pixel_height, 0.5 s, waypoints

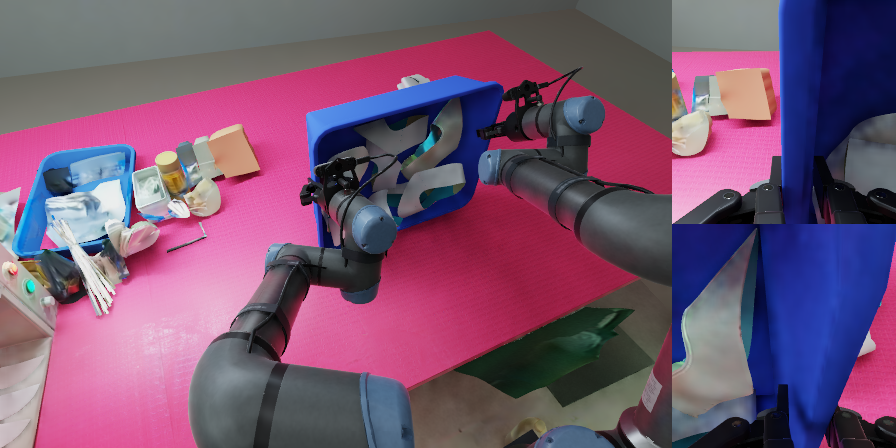R 405 644 914, -32 63 71, 91 0 41, 23. L -47 642 712, -38 37 85, 91 0 41, 23. Camera 943, 0 74 67, 100 0 0

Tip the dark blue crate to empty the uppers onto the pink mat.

R491131312529499514477 L320182314529500514477
